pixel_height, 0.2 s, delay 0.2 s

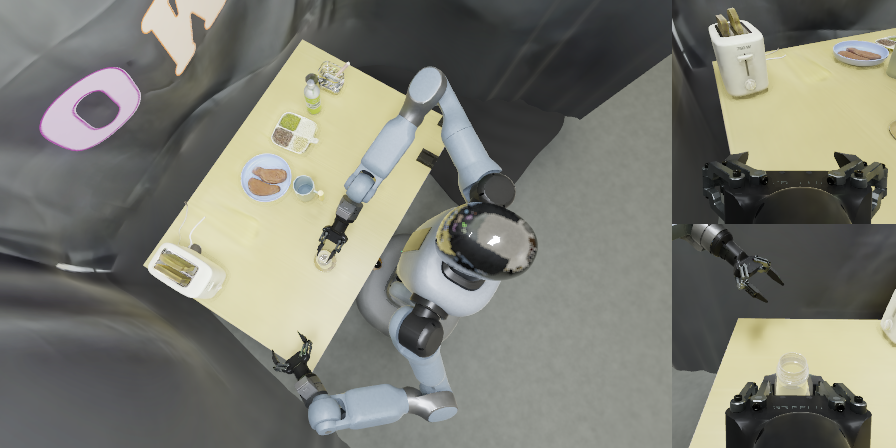R -60 1267 137, -43 57 -70, -85 0 52, 37. L -193 1303 -145, -50 59 63, 80 3 60, 103. Camera 1440, -1 98 20, 100 1 0

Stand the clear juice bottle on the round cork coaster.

R323258166500500500463
